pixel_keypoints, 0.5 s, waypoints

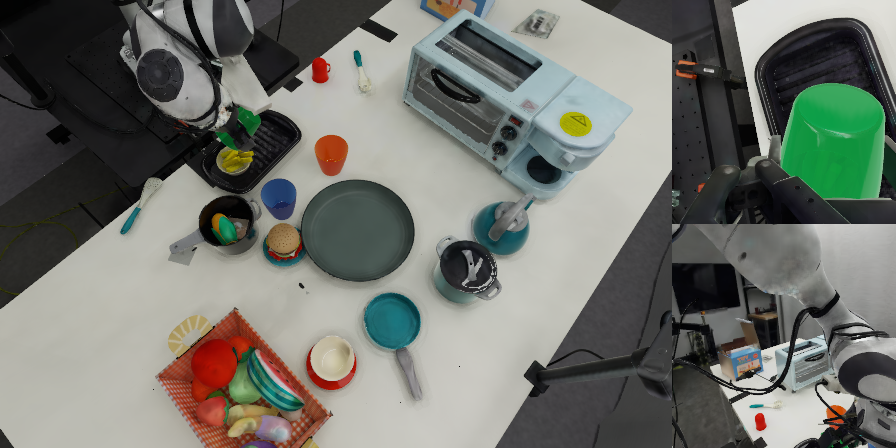R -209 -214 944, 11 -2 99, 55 83 -5, 71. Camera 880, 1 -45 -89

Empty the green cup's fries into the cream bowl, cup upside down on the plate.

R382334490398339490411369491
